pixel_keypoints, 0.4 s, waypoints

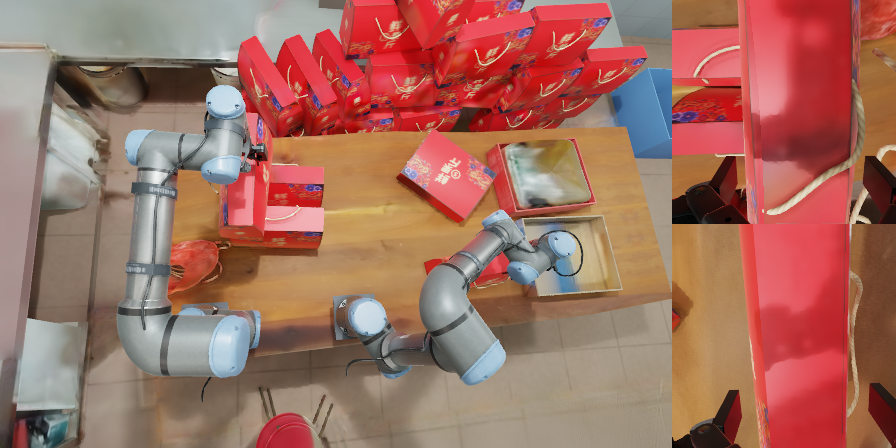R 609 136 1325, -14 25 96, 19 96 -22, 88. L -271 -179 1034, -14 24 96, -99 -5 -13, 88. Camera 1515, 13 -25 -96

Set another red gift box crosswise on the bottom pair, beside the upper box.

R684547500 L401373475
